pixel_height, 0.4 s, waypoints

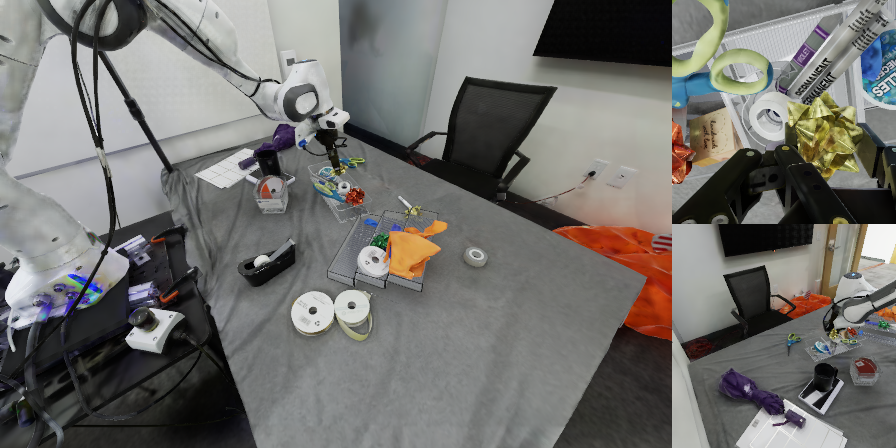R -21 440 787, 19 98 3, -13 0 99, 47. Camera 537, -4 67 74, 100 6 0

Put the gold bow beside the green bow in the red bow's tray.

R338173077500500499462
